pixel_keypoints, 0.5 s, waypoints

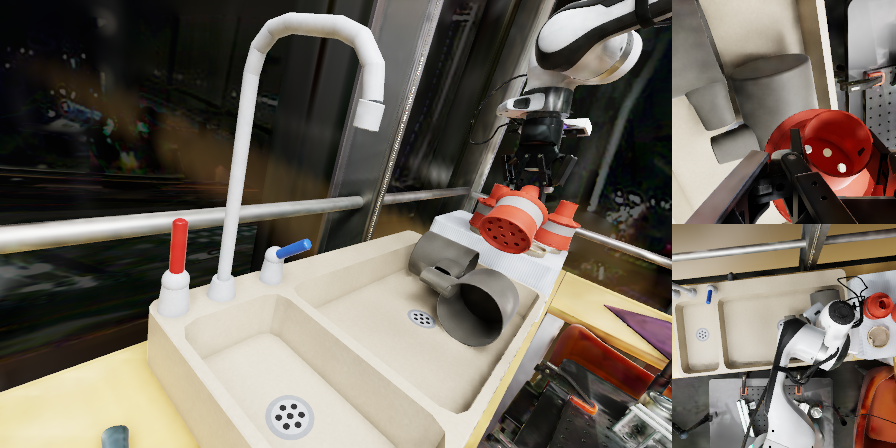R 411 -53 702, -11 99 12, 61 17 -78, 46. Camera 428, 23 -91 -34

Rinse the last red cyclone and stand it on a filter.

R713382584705452608715455655
